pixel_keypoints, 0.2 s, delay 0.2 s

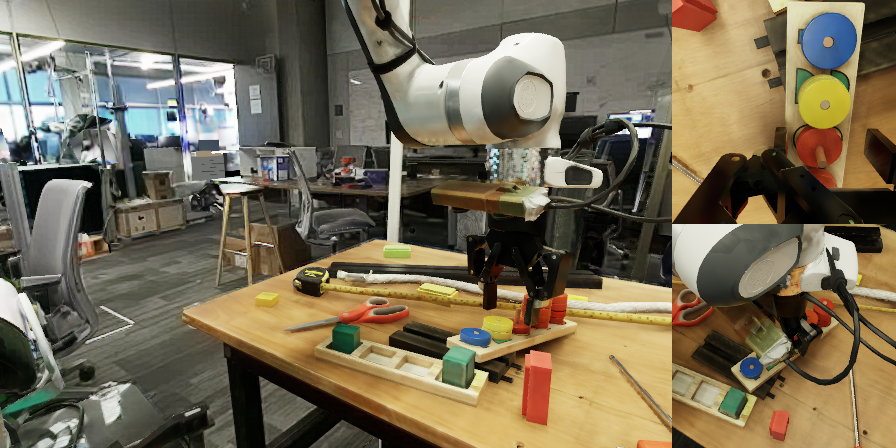R 234 118 569, -2 99 15, -53 -13 84, 57. Camera 298, -3 -98 -22

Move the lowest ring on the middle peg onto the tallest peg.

R686513513702656515656629508
